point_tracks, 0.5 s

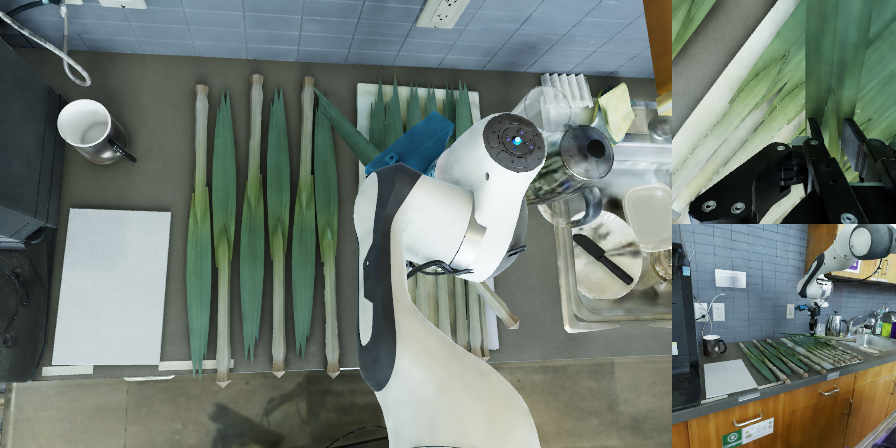R 146 -21 806, -10 19 98, 76 -62 20, 22. Camera 998, 14 -18 -97
0: (443.3, 194.3, 0.689)
1: (411.8, 219.6, 0.802)
2: (429.4, 204.7, 0.811)

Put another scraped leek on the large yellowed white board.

0: (475.5, 206.4, 0.698)
1: (440.1, 222.1, 0.813)
2: (450.9, 219.9, 0.817)
